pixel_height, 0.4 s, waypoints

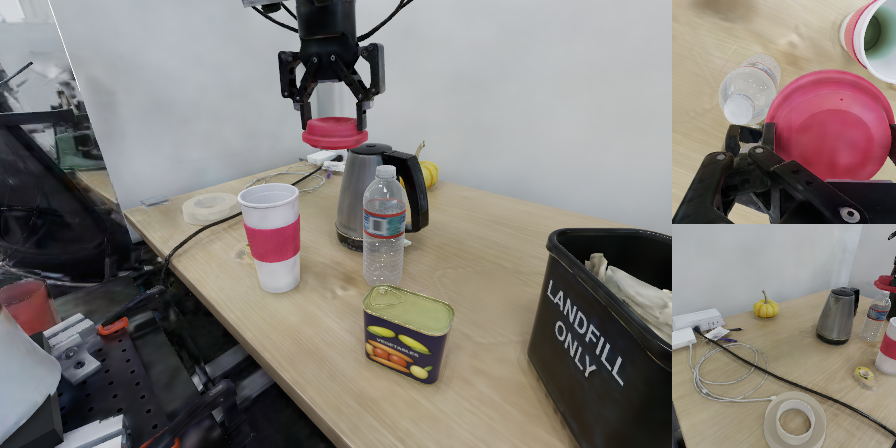R -6 89 485, 3 100 -1, -92 3 40, 82. Camera 336, -2 45 89, 100 3 0

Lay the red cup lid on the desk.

R444116250502538502460
